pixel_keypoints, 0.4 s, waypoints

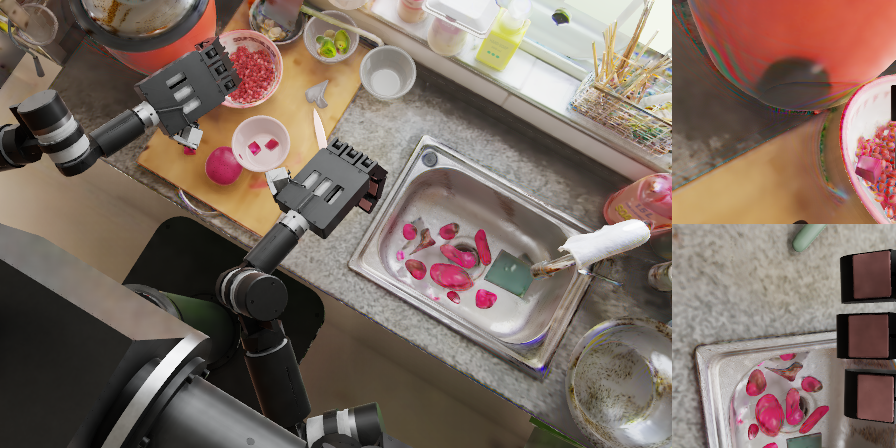R -13 -67 1226, -21 -62 76, 96 1 28, 41, tips -25 92 160, -32 132 160, -37 155 138, -34 173 111. L -291 -256 1300, 50 27 83, -7 96 -27, 83, tips -27 -95 161, -5 -183 189, -12 -205 164, -11 -223 134. Base. Camera 1538, 0 -17 -99

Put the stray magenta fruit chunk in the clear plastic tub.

R507506500480448501507449499t499500500m500500500r500499499 L317273499351346505358283502i500500500m500500500r503500500 B500500497
